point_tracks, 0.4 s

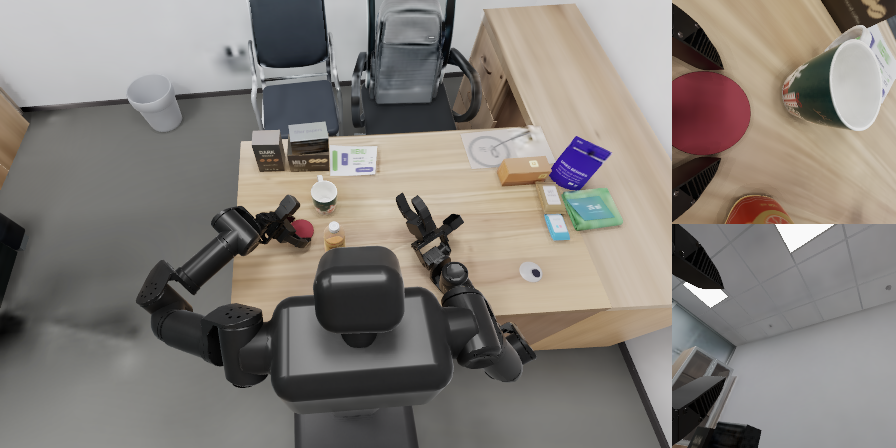R 204 -95 1134, -47 -84 -28, -28 -16 95, 94. L -115 23 1338, 51 6 86, 59 70 -40, 94. Camera 1175, -2 -48 -87
0: (421.0, 225.7, 1.168)
1: (413.6, 193.7, 1.080)
2: (396.2, 190.6, 1.188)
10: (281.4, 228.9, 1.235)
11: (312.4, 242.2, 1.315)
12: (294.3, 219.2, 1.361)

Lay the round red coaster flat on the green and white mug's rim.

0: (420.9, 225.7, 1.168)
1: (413.6, 193.8, 1.080)
2: (396.1, 190.6, 1.188)
10: (281.3, 229.1, 1.236)
11: (310.9, 240.7, 1.319)
12: (295.5, 221.0, 1.359)
